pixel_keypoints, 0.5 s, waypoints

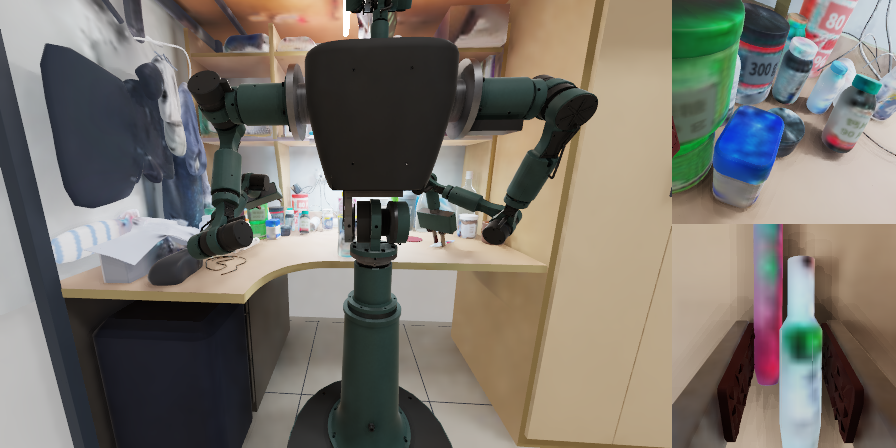R 432 78 1055, 29 88 37, 53 18 -83, 24. L -282 -88 1076, 8 17 98, 94 -33 -2, 86. Camera 304, 0 -98 -20

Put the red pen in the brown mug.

R599490499597525505610530493 L423458500446464500422476500
